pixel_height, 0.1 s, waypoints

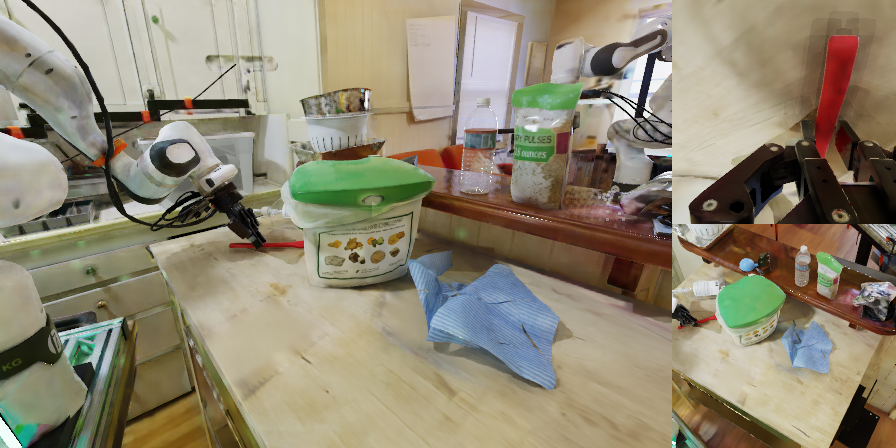R -215 325 802, 52 85 -7, 3 7 100, 21. Camera 347, -1 33 94, 100 4 0

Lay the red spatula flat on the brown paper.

R261241019503500498479
